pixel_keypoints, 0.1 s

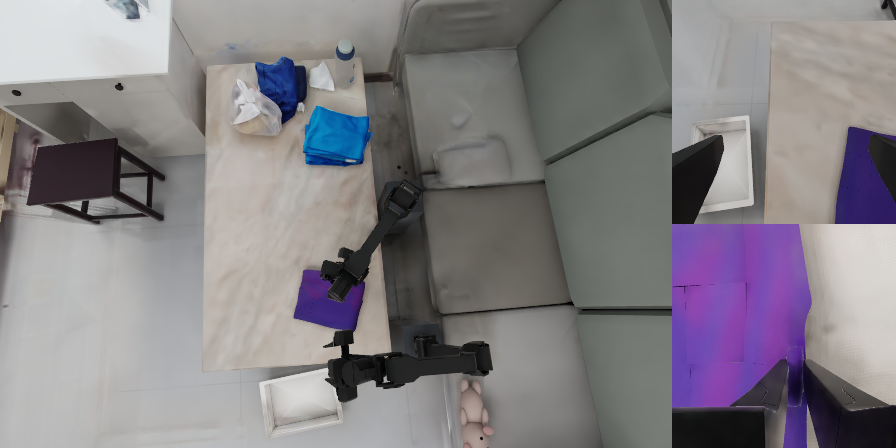R -2 195 1285, -32 23 92, 26 -91 32, 7. L -24 414 1031, -74 20 64, -6 -97 23, 86. Camera 1363, 0 -23 -97

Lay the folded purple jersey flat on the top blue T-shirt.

R509550496499563496498557493
